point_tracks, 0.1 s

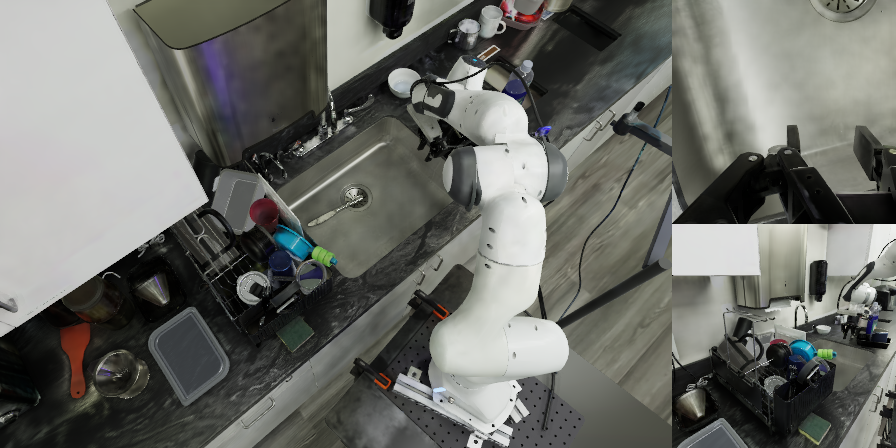R 281 -225 1436, -21 56 80, -41 -79 45, 41. Camera 1251, -1 -45 -89
0: (439.9, 125.0, 1.340)
1: (429.8, 159.9, 1.422)
2: (420.3, 146.0, 1.449)

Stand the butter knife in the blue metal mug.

0: (430.5, 130.8, 1.346)
1: (419.9, 165.4, 1.427)
2: (410.5, 151.5, 1.454)
